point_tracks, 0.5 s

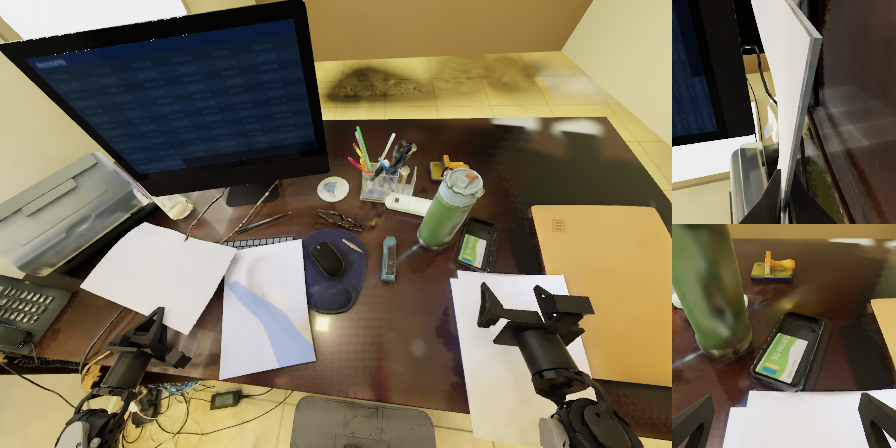R 328 124 442, 13 -63 77, 99 4 -13, 89. L -402 203 541, 7 -75 66, -1 66 75, 4. Camera 586, -8 -51 -85
0: (547.2, 359.0, 0.350)
1: (480.0, 288.3, 0.449)
2: (543.5, 292.8, 0.435)
10: (126.2, 373.6, 0.462)
11: (163.2, 314.4, 0.550)
12: (157.5, 310.5, 0.532)

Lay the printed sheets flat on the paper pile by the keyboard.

10: (114.5, 389.5, 0.424)
11: (157.0, 321.7, 0.505)
12: (151.3, 319.1, 0.489)
